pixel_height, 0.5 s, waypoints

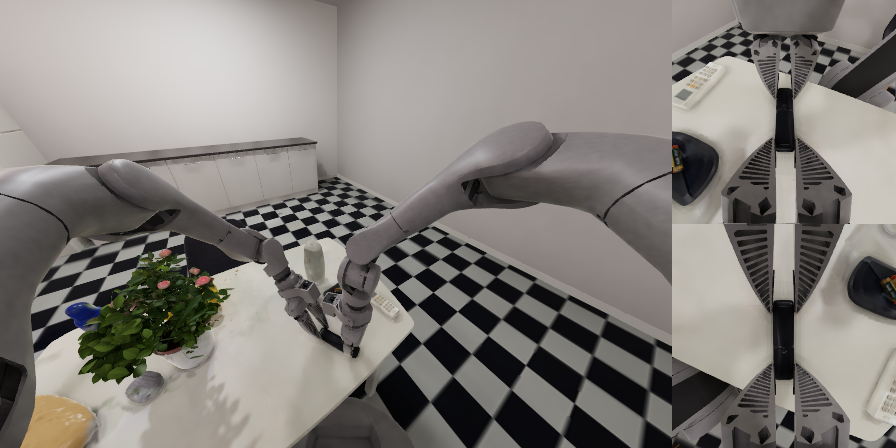R 49 656 296, 0 100 0, 47 0 88, 33. L -52 658 350, 47 84 -26, -47 0 -88, 34. Base. Camera 678, 0 54 84, 100 0 0

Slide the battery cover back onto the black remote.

R350346022500500501495 L321331020500500500490 B500500500
